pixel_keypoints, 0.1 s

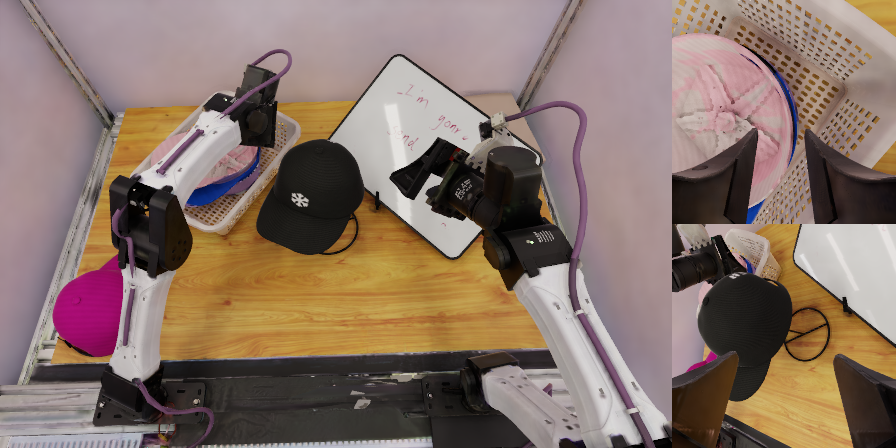R 139 -70 696, -42 -52 74, 77 22 59, 85. L -190 -198 941, -17 -21 96, 98 6 19, 39. Camera 847, -1 -49 -87

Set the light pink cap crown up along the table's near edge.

R622487489553422484592449491 L421377510432375507410372508
